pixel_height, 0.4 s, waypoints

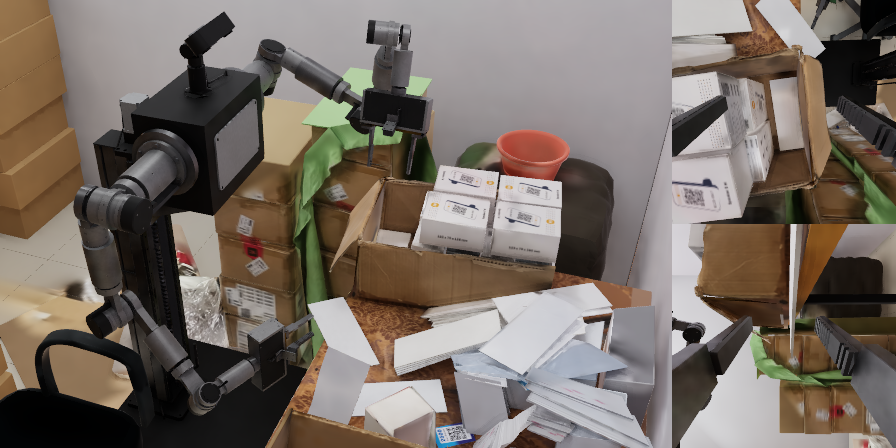R -67 1318 1481, 70 -1 71, 0 100 1, 52. L 128 975 1678, -10 96 -25, -93 0 38, 92. Camera 1331, 0 56 83, 100 0 0

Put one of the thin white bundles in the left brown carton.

R323326006499499499488 L389165356
